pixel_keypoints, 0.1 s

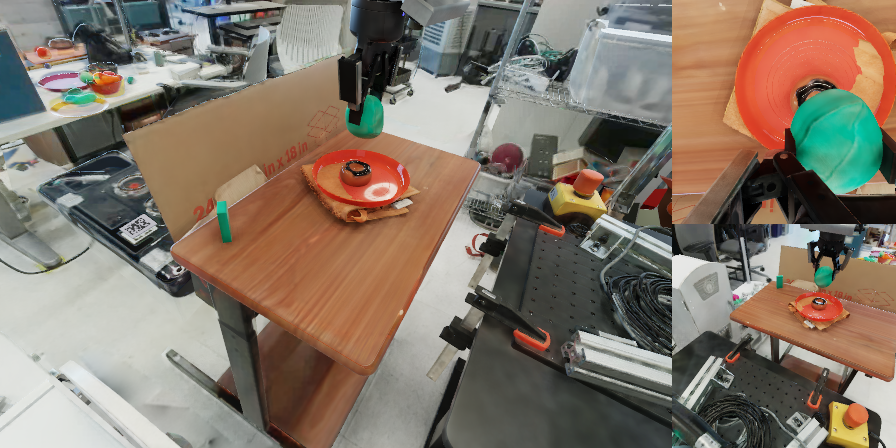R 48 -182 542, -6 76 65, -57 51 -65, 56. Camera 366, 7 -76 -65

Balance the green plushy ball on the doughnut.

R533257553529363522519373572
